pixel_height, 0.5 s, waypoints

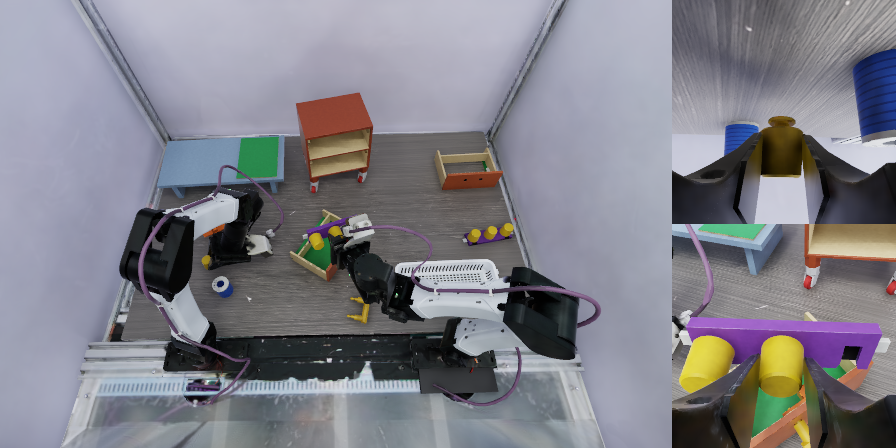R -4 745 408, -41 10 91, 91 6 40, 29. L -344 879 401, -37 92 -14, 28 -3 -96, 29. Camera 929, -1 86 51, 100 1 0

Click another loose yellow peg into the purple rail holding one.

R332234194506480450471 L221246138516468477471
